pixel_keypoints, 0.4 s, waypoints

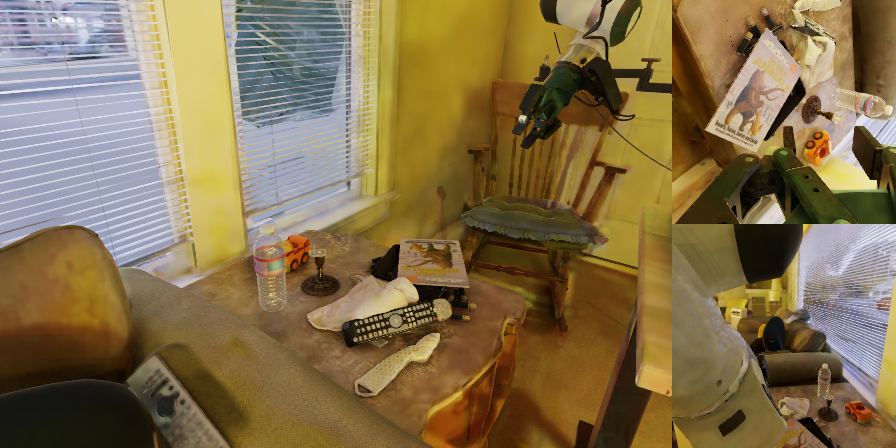R 411 -190 927, -60 80 2, -63 -46 -62, 48. Camera 544, -1 -91 -40

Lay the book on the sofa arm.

R690424632655468595652442615
